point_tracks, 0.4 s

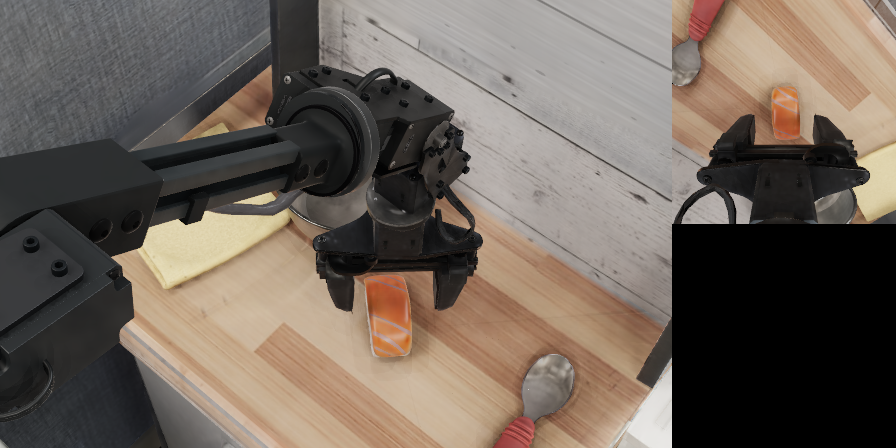R 37 41 628, 1 58 82, -100 2 0, 56. Camera 591, 0 -57 -82
0: (401.6, 171.8, 0.530)
1: (453.3, 287.2, 0.628)
2: (334.6, 289.6, 0.628)

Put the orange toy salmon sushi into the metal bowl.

0: (394.3, 179.5, 0.538)
1: (445.9, 286.9, 0.638)
2: (329.5, 299.8, 0.634)
